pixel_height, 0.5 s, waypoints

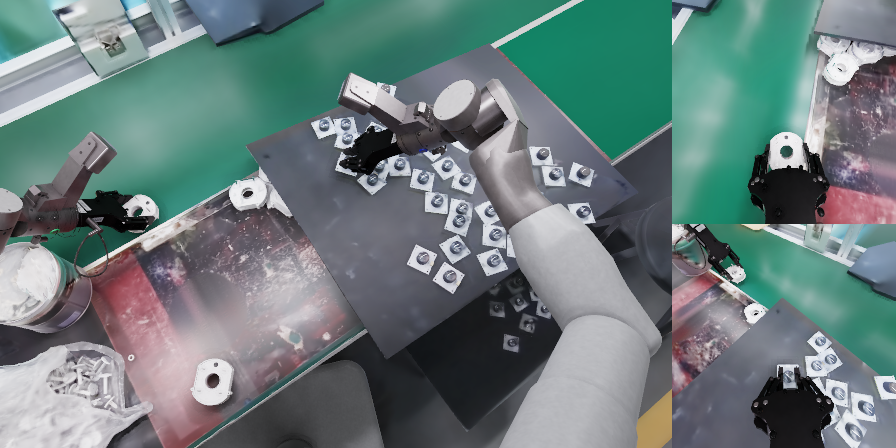R 31 697 418, -64 75 17, 28 3 96, 19. L -371 756 336, 39 82 42, 74 -1 -67, 57. Camera 785, 1 93 38, 100 -1 0

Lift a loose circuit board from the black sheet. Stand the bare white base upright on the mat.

R345146139490508524481 L151224060501521501460
